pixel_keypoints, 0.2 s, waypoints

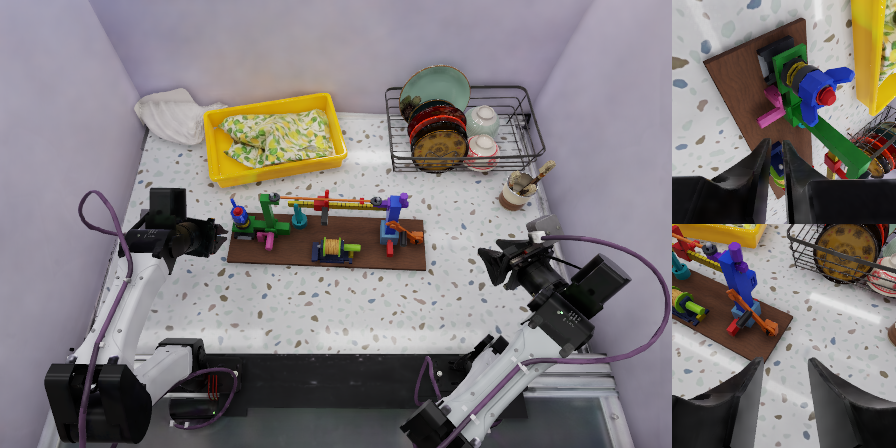R 297 42 803, -43 -66 61, 90 -39 21, 36. L -255 25 928, 4 -7 100, 17 -98 -8, 10. Camera 966, 1 -49 -87

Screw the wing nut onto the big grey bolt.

R700605500642543499668523501 L360480482383486488377516475
